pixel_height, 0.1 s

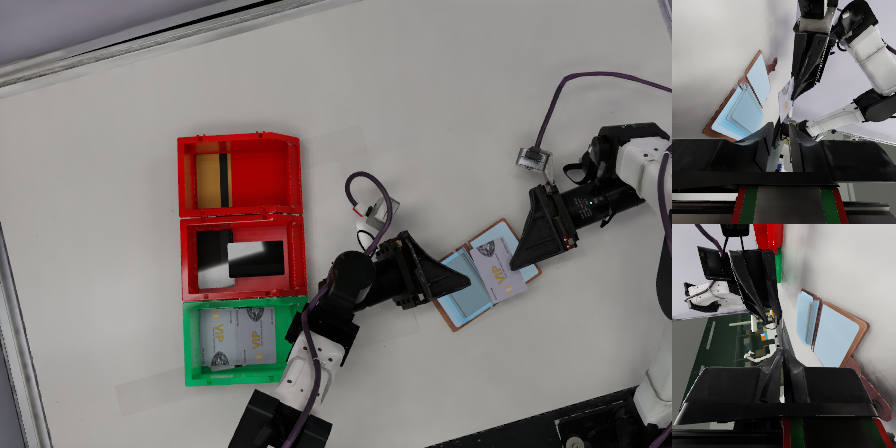R 263 1087 64, -90 23 -36, 22 97 8, 0. L 175 1086 35, 90 27 33, 25 -96 9, 26. Camera 1162, 0 99 11, 100 0 0

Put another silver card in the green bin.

R516260076500500500499 L456280074499499501501
